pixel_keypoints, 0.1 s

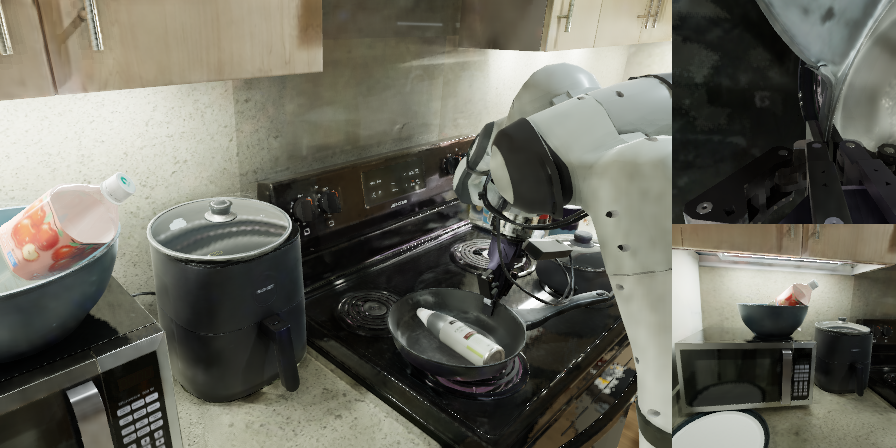R 327 181 1042, -19 96 21, -73 0 -68, 6. Camera 619, 0 -92 -39

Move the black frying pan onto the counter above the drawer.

R669529489656609488651611493
